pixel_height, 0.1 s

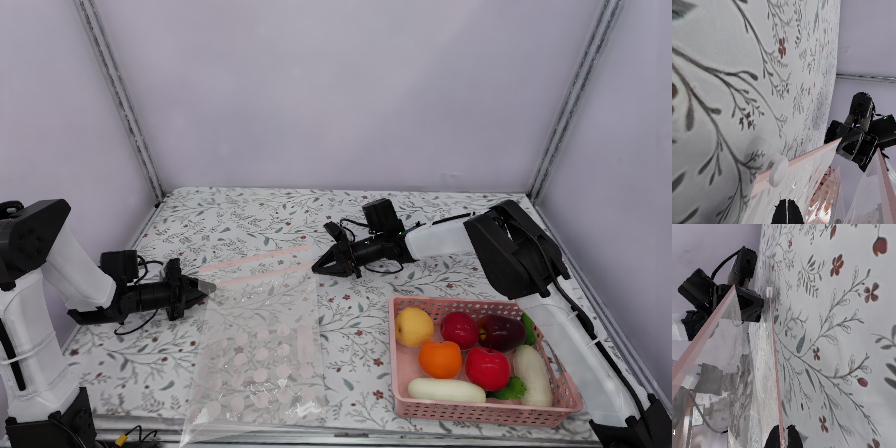R -49 613 571, -94 30 -16, 26 94 23, 3. L -288 638 538, 80 35 48, 28 -93 22, 0. Camera 668, -1 64 76, 100 1 0

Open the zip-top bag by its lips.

R317266064502501502497 L210275060504498497500
